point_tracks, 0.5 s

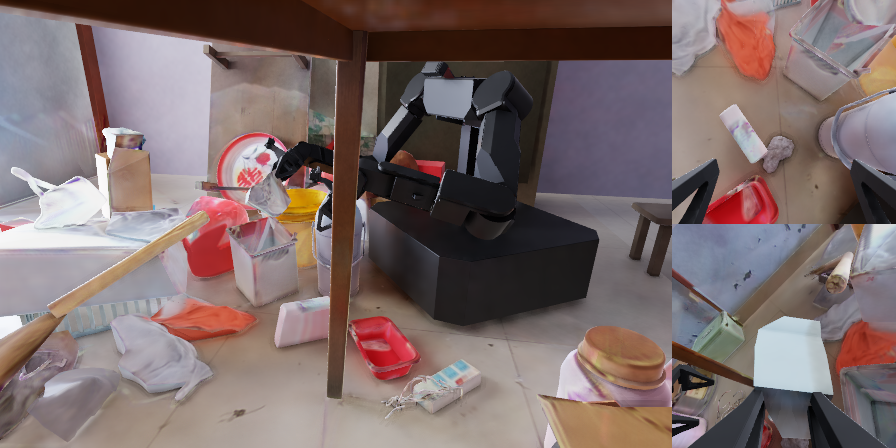R -191 -146 1306, -40 58 -71, -63 39 67, 30. L -26 -16 1123, -52 64 57, 27 -50 82, 99. Camera 731, 0 -94 -34
0: (293.2, 159.6, 1.391)
1: (279.4, 173.7, 1.289)
2: (270.9, 181.1, 1.323)
10: (350.5, 187.4, 1.055)
11: (332.6, 207.6, 1.172)
12: (319.7, 229.3, 1.074)

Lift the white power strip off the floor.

0: (279.8, 151.6, 1.366)
1: (269.2, 182.4, 1.314)
2: (264.2, 184.3, 1.343)
10: (388.0, 210.3, 1.005)
11: (365.1, 238.5, 1.104)
12: (372.2, 262.2, 1.011)
